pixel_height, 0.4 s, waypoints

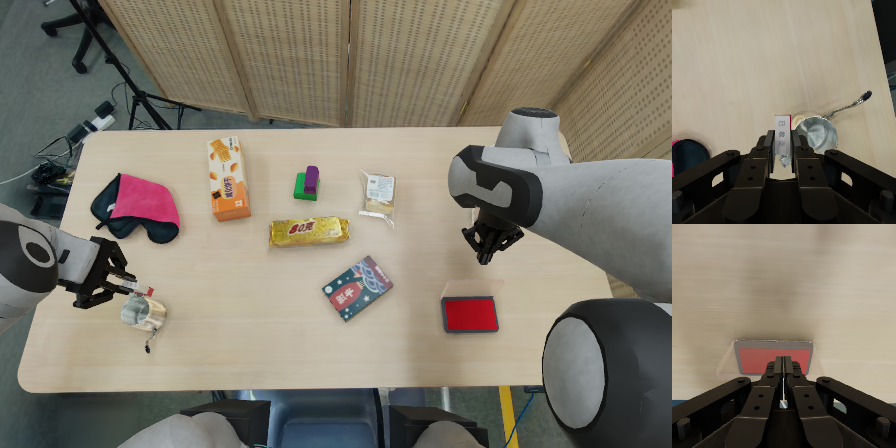R 327 766 233, 2 88 -47, 100 1 5, 1. L -418 710 160, 22 98 -4, -20 0 -98, 13. Camera 879, 0 93 37, 100 0 0

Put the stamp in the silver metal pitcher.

R476264085501501500499 L116299168502500505487
